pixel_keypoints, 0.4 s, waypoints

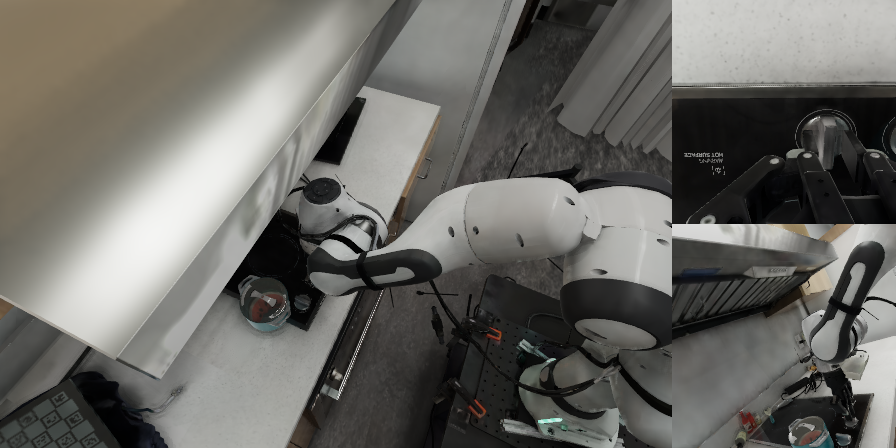R -47 129 925, -6 55 83, -41 74 -53, 26. Camera 1065, 0 -56 -83

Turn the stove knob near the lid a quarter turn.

R481541505484565502477583507
